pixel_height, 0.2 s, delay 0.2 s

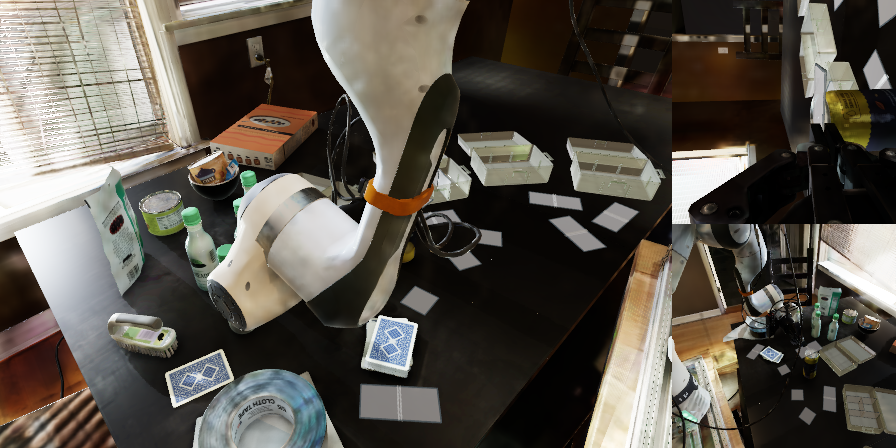R 79 392 578, 62 14 77, -8 99 -12, 6. Camera 546, -2 60 80, 100 3 0

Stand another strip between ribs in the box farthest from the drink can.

R391201152500496502494
